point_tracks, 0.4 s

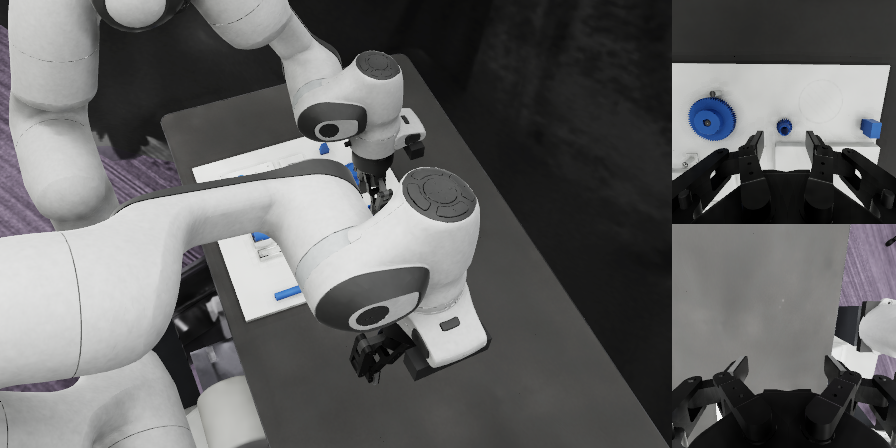R 87 174 907, -2 62 79, -91 32 -27, 85. L 66 -52 1379, 0 60 80, 37 75 -55, 47. Camera 1140, 0 -59 -80
0: (415.3, 312.7, 0.812)
1: (441.3, 346.7, 0.921)
2: (368.0, 378.0, 0.892)
10: (372.7, 154.9, 1.282)
11: (377.4, 210.0, 1.360)
12: (363.5, 184.4, 1.397)

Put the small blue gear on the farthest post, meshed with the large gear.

10: (372.9, 160.3, 1.295)
11: (376.2, 212.1, 1.376)
12: (365.1, 191.5, 1.406)
